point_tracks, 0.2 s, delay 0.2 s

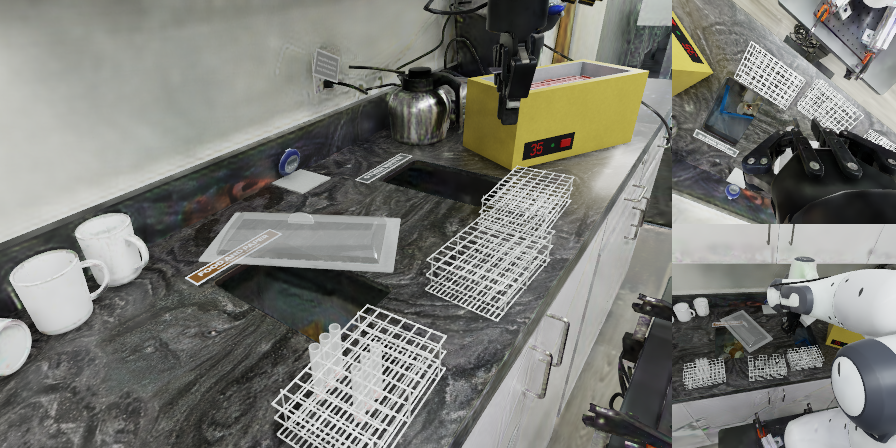R 251 -162 671, 10 86 49, -9 50 -86, 27. Camera 414, -7 -87 -49
0: (515.9, 24.4, 0.612)
1: (504.4, 108.6, 0.692)
2: (511.9, 118.0, 0.651)

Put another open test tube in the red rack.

0: (476.0, 58.1, 0.516)
1: (457.9, 152.6, 0.594)
2: (479.0, 165.0, 0.555)
